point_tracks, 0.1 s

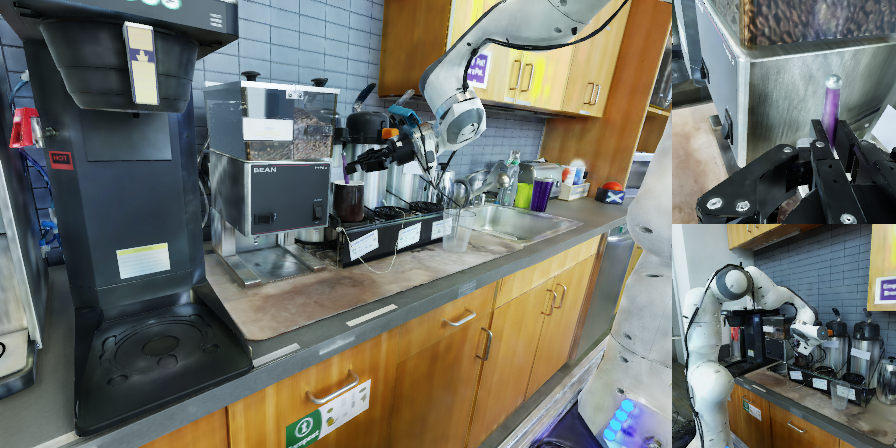R 34 -139 842, -94 34 0, -15 -40 90, 14. Camera 350, 4 -96 -28
0: (394.3, 152.4, 0.843)
1: (350.8, 170.5, 0.827)
2: (348.3, 167.1, 0.858)

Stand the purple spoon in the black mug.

0: (394.9, 151.9, 0.843)
1: (350.3, 168.0, 0.837)
2: (349.0, 165.9, 0.855)
